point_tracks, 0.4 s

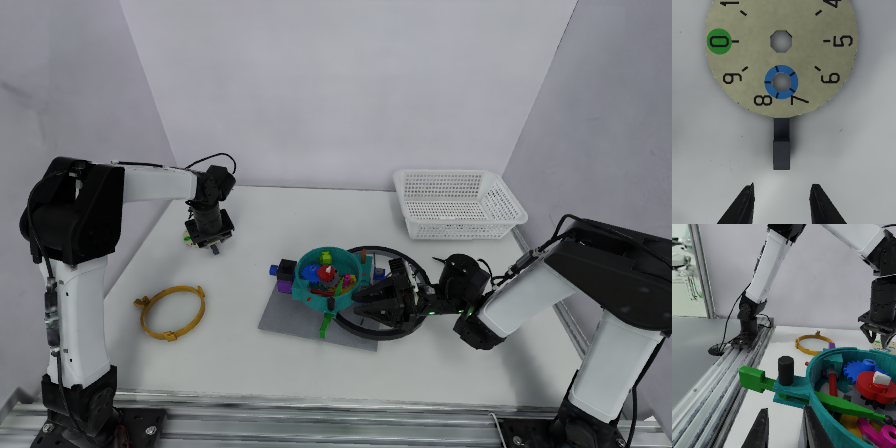R 44 146 590, -100 4 -8, -9 -68 73, 23. L -327 48 862, -21 52 83, 83 -35 43, 30. Camera 666, 2 -75 -66
0: (423.7, 299.9, 0.600)
1: (361.7, 313.9, 0.575)
2: (358.5, 294.0, 0.606)
10: (208.5, 218.0, 0.763)
11: (222.9, 238.5, 0.873)
12: (204.3, 245.5, 0.851)

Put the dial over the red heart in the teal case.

0: (423.7, 299.8, 0.600)
1: (361.7, 313.8, 0.575)
2: (358.5, 294.1, 0.606)
10: (209.6, 222.2, 0.780)
11: (223.5, 241.7, 0.890)
12: (205.2, 248.6, 0.869)
